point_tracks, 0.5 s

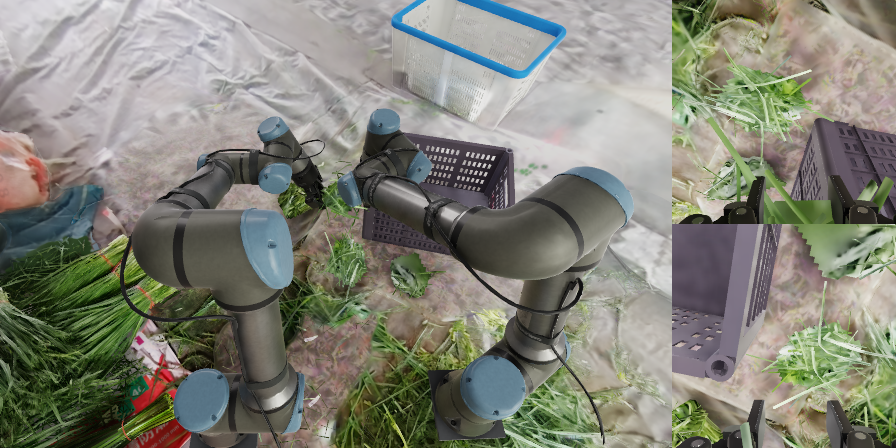R 95 -78 1156, -5 55 83, -3 83 -56, 45. L -41 -73 1169, 37 53 76, 2 -83 56, 45. Camera 1237, -1 -56 -83
0: (372.0, 172.5, 1.056)
1: (366.9, 190.4, 1.174)
2: (367.2, 207.1, 1.138)
10: (306.0, 176.5, 1.077)
11: (323.1, 192.4, 1.187)
12: (322.2, 209.0, 1.151)

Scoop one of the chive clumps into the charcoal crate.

0: (414.0, 150.6, 0.998)
1: (404.9, 171.4, 1.116)
2: (405.9, 188.4, 1.081)
10: (344.6, 152.8, 1.023)
11: (359.0, 171.9, 1.133)
12: (358.7, 188.6, 1.097)
